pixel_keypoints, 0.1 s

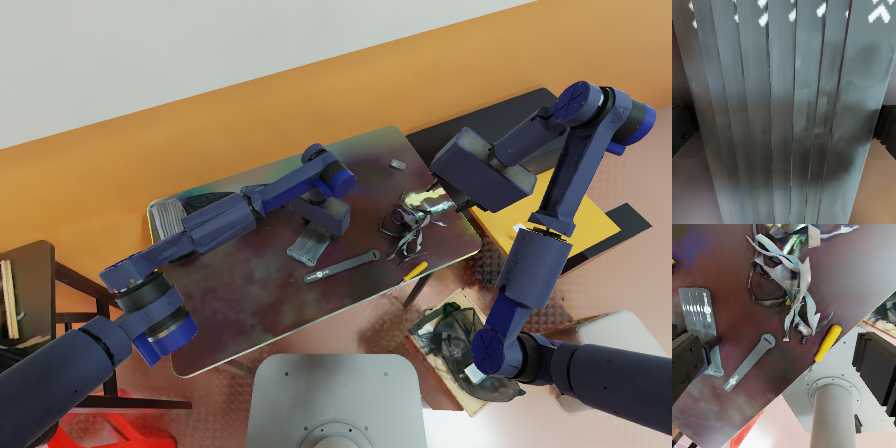R 225 -55 653, -25 33 91, 82 57 2, 67. L -41 13 844, 0 49 87, 85 47 -26, 82. Base. Head 0 60. Camera 751, 0 -50 -87

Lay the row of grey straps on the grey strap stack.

R649417500593443500626477500 L483471500500520501470495499 B500500500
